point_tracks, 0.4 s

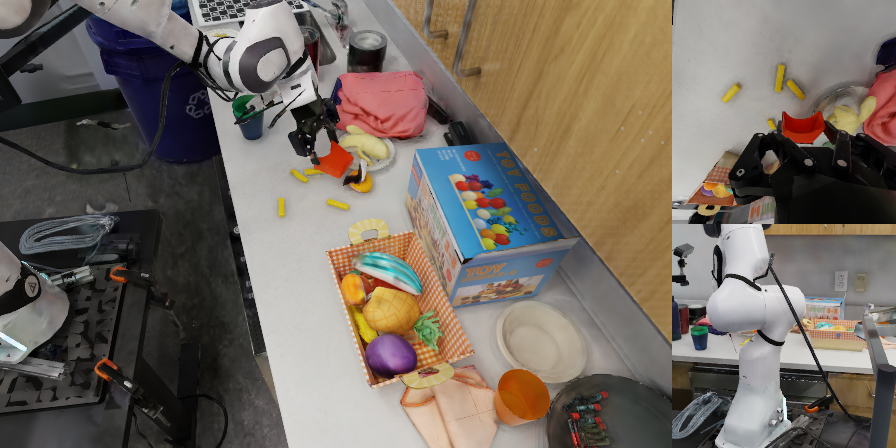R -25 -167 1045, 30 68 67, 55 -70 45, 73. Camera 800, 0 -62 -78
0: (307.4, 108.1, 0.965)
1: (313.8, 164.9, 1.024)
2: (336.4, 139.8, 1.066)

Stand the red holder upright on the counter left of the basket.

0: (304.4, 117.8, 0.895)
1: (306.4, 163.4, 0.990)
2: (324.1, 149.2, 1.003)
